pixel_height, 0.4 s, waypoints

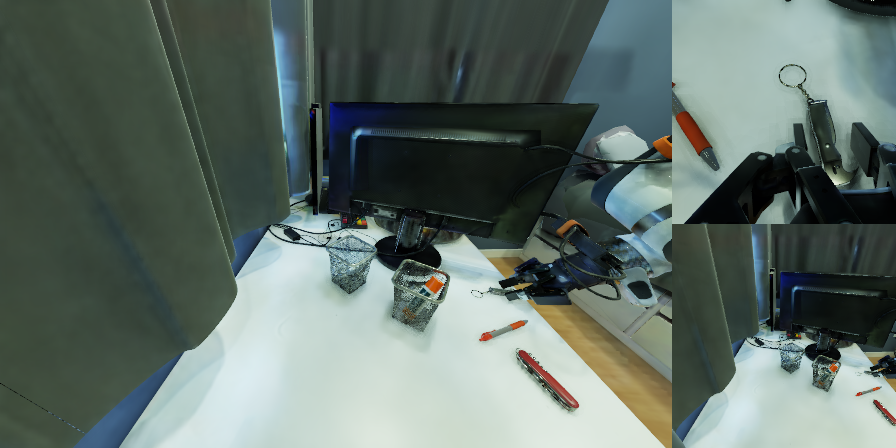R 446 384 393, -71 67 23, 31 0 95, 39. Camera 402, 1 47 88, 100 -3 0

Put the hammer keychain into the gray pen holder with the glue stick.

R509290018500498500496
